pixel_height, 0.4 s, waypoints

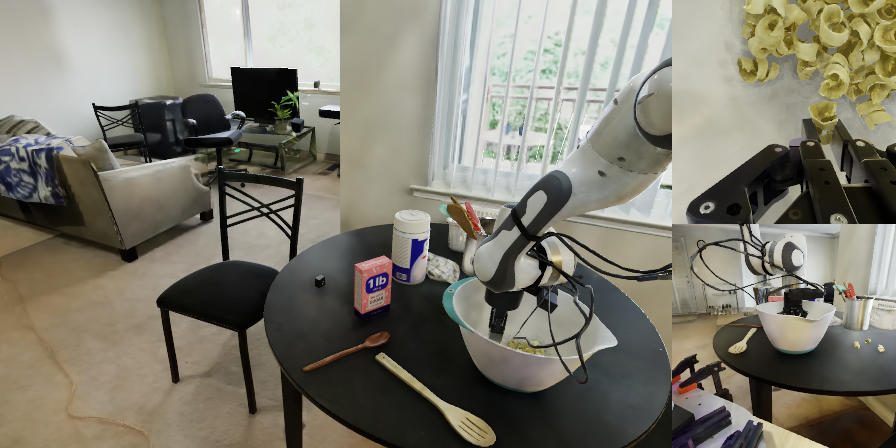R 363 653 761, 0 100 0, -39 0 -92, 15. Camera 701, 0 42 91, 100 0 0

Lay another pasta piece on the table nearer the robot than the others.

R506301163500507500501
